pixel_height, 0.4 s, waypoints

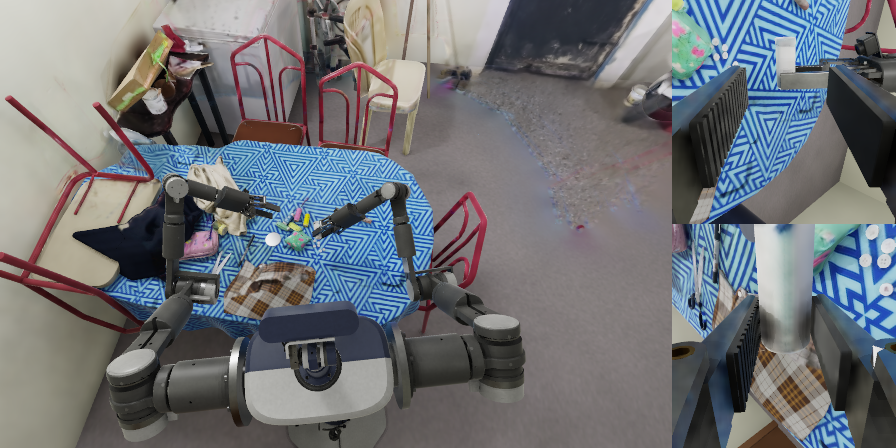R -87 1188 613, -71 70 -9, 70 72 7, 26. L -240 1072 641, 77 64 7, 63 -77 7, 42. Camera 1322, -2 88 48, 100 2 0

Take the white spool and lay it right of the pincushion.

R337246071505496437496 L273212249500500500502
